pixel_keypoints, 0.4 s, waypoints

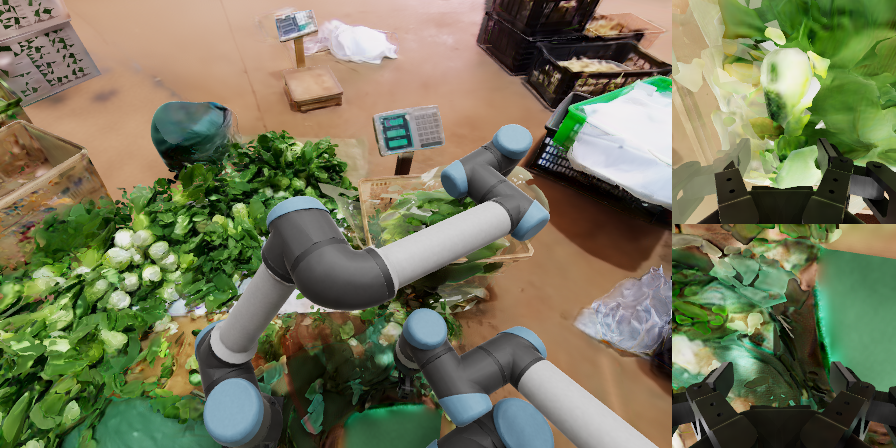R 171 379 806, 1 64 77, -17 76 -63, 85. L 410 -76 934, 11 36 93, -99 8 9, 59. Camera 987, -1 -64 -77

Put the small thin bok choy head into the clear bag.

R574697500566686503565754497 L655415462628449466653445467
